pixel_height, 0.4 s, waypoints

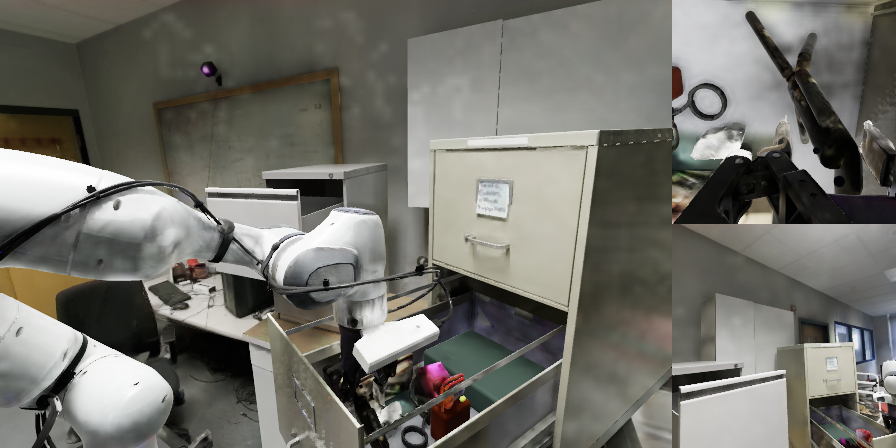R 29 438 484, 1 100 0, -86 1 -51, 58. Camera 764, -1 23 97, 100 5 0

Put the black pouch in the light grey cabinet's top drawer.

R365384363500500500501
